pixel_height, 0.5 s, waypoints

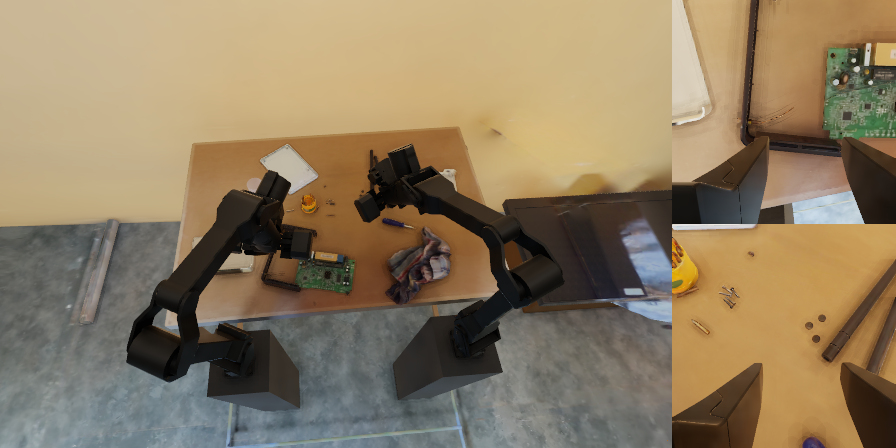R 98 775 539, -40 76 51, 80 1 60, 39. L -148 755 362, 5 99 14, 99 -4 -12, 38. Camera 886, -1 87 50, 100 1 0

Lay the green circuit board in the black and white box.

R376194110500500500501 L327266101497500503502
